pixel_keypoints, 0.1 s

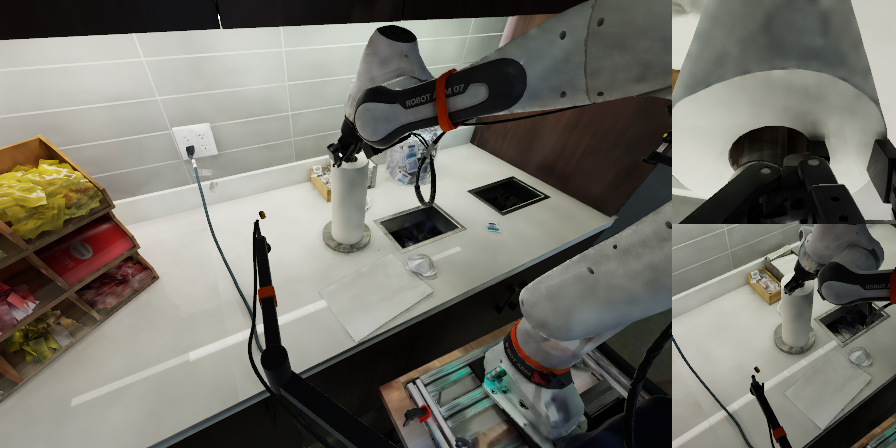R 13 -166 770, -28 48 83, -74 44 -51, 27. Camera 680, 0 -76 -65

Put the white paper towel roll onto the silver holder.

R519359500507407491501410509
